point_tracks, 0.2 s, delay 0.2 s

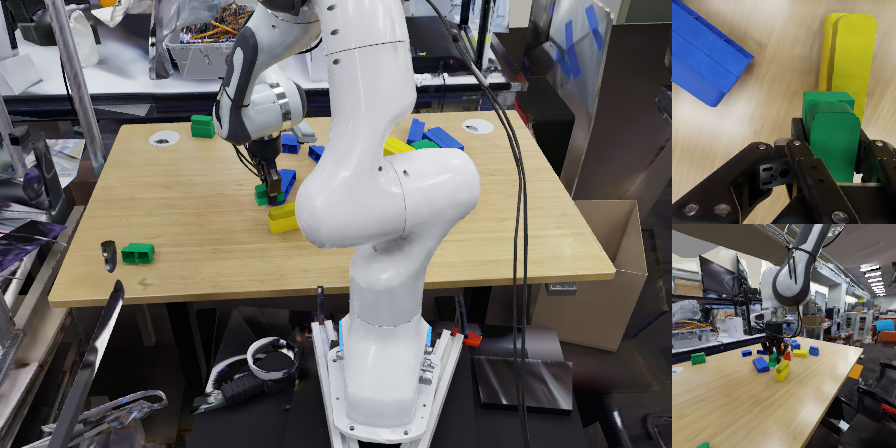R -153 -70 1436, 2 78 63, 38 58 -72, 31. Camera 917, -1 -79 -61
0: (264.9, 149.9, 1.360)
1: (266.6, 188.0, 1.455)
2: (273.3, 200.0, 1.418)

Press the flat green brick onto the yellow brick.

0: (278.0, 150.6, 1.353)
1: (280.3, 193.3, 1.434)
2: (283.0, 198.0, 1.419)
